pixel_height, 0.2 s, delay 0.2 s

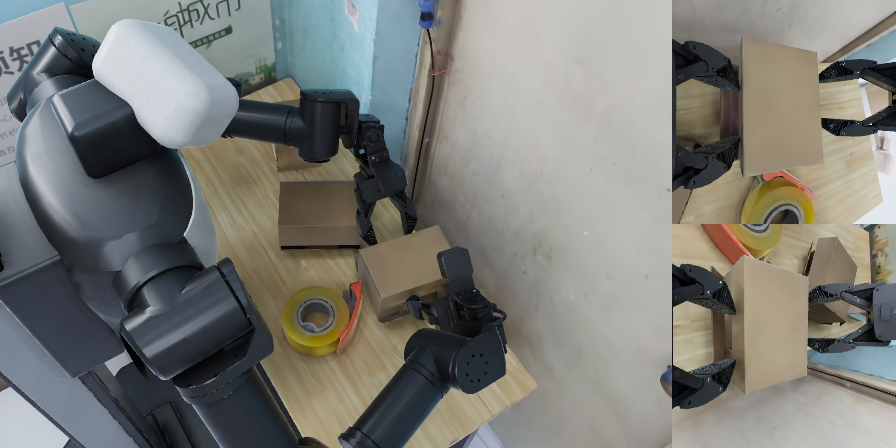R 187 1127 611, -19 72 67, 95 -5 32, 61. L 117 1124 728, 24 86 -45, -93 8 -35, 61. Camera 1217, 0 82 57, 100 0 0

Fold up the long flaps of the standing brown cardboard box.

R415259165503505500499 L382215167498508498499
